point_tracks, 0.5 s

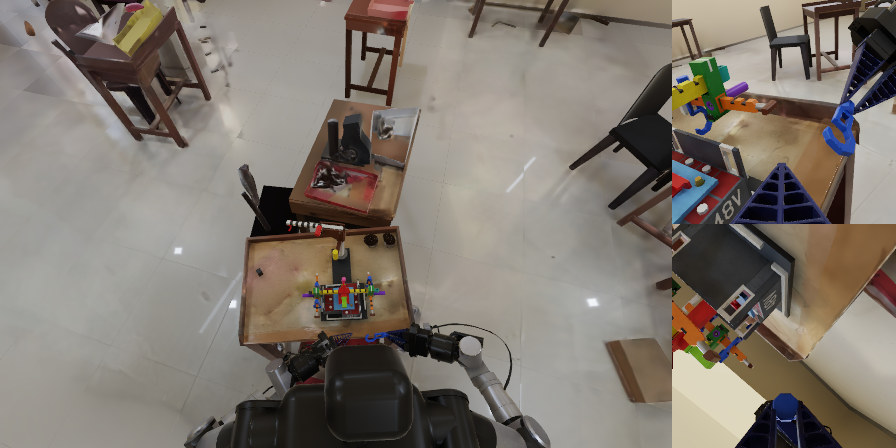R 198 413 1173, -83 -9 55, 5 97 23, 14. L 52 404 1151, 84 -43 33, 53 77 -34, 0. Camera 1338, -2 -50 -87
0: (420.5, 344.4, 1.107)
1: (389.0, 330.7, 1.169)
2: (389.1, 338.8, 1.177)
10: (322.3, 353.2, 1.112)
11: (351.7, 337.0, 1.148)
12: (348.7, 332.1, 1.154)

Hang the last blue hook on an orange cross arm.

0: (425.2, 342.7, 1.104)
1: (393.9, 325.6, 1.153)
2: (393.4, 329.1, 1.164)
10: (322.3, 353.2, 1.112)
11: (351.7, 336.9, 1.148)
12: (348.7, 332.1, 1.154)
